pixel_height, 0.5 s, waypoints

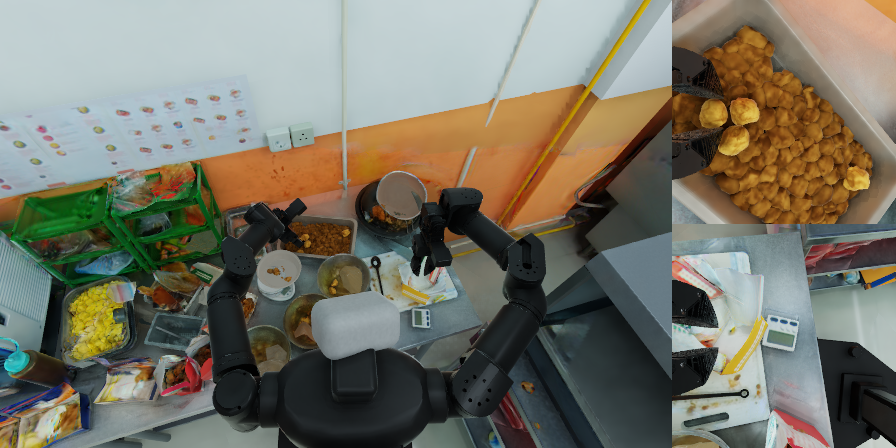R 277 1073 531, 2 97 -22, -99 0 -12, 19. L -161 1234 759, 32 91 25, 62 1 -79, 28. Camera 1268, -1 83 56, 100 1 0

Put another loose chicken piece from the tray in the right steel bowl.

R421273194500500500501 L299241034500500500491
